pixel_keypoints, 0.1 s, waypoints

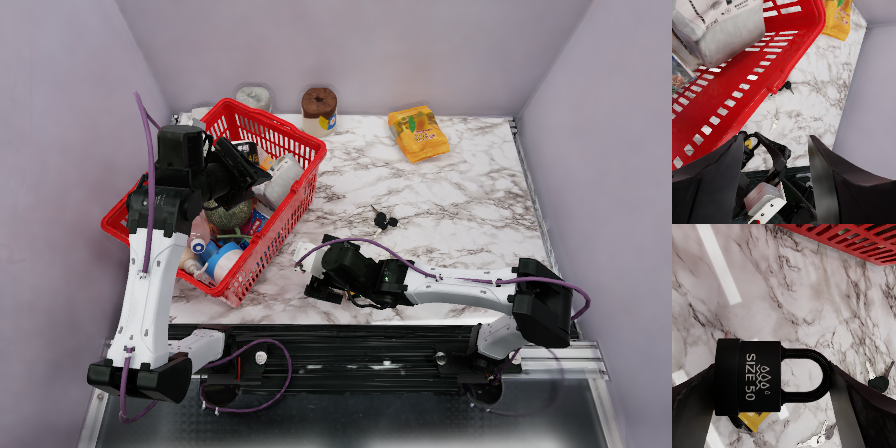R -18 103 920, -59 -12 80, 31 -95 8, 88. L -159 -84 762, 34 -34 88, 69 -55 -47, 53. Camera 973, 2 -47 -88

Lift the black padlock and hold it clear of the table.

R531571434493568447500524429 L393458472445422469429457471
